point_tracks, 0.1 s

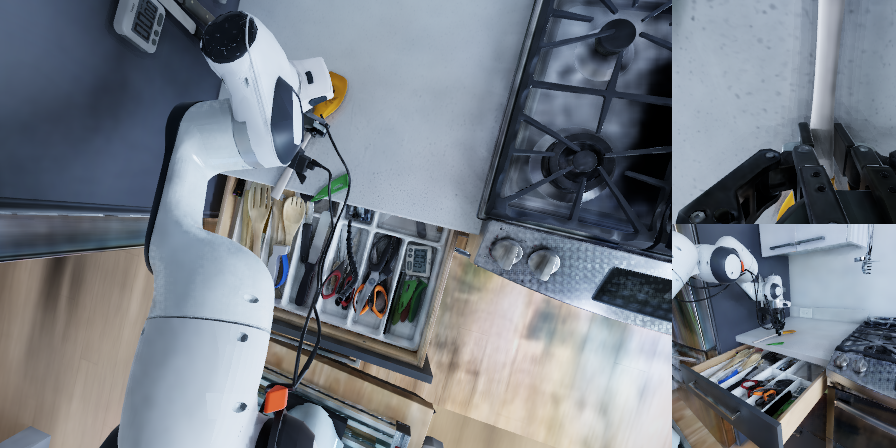R -59 -217 668, 19 0 98, -85 -50 16, 20. Camera 663, -19 1 -98
0: (292.8, 109.3, 0.550)
1: (317.6, 133.2, 0.665)
2: (302.9, 125.4, 0.672)

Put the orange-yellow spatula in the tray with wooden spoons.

0: (286.0, 105.7, 0.515)
1: (309.8, 129.5, 0.631)
2: (302.2, 125.4, 0.634)
